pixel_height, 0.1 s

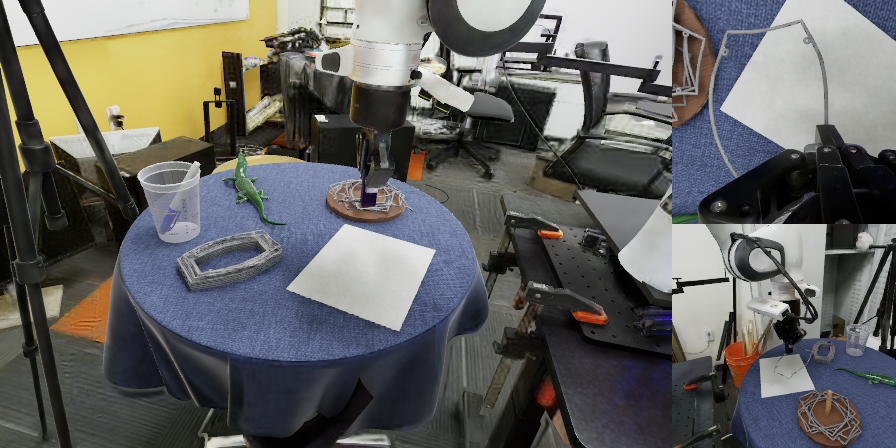R 64 268 525, 0 100 1, 14 0 -99, 2. Camera 378, 3 52 86, 100 -6 0

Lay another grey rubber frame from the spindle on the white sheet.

R374249059499466500498
